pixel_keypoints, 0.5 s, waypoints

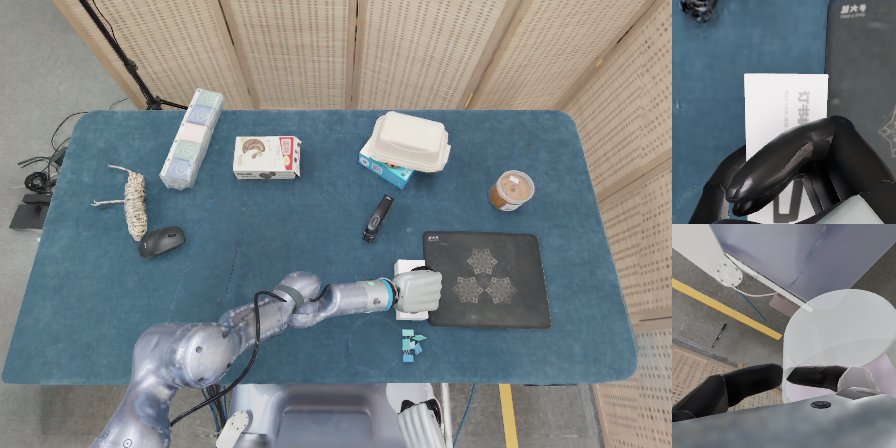R 196 428 820, 32 12 94, -55 -78 28, 1, tips 5 101 102, -10 110 137, -18 87 88, -34 86 78, -50 86 70. L 167 149 810, 0 15 99, 100 1 0, 53, tips -8 91 121, 4 134 142, 15 84 91, 30 86 78, 46 87 67. Camera 851, 0 -34 -94

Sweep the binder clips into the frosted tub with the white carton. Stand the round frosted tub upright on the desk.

R580816502589786502584777500t500500500i500500500 L591624487583617489571617489t500499501i500500500
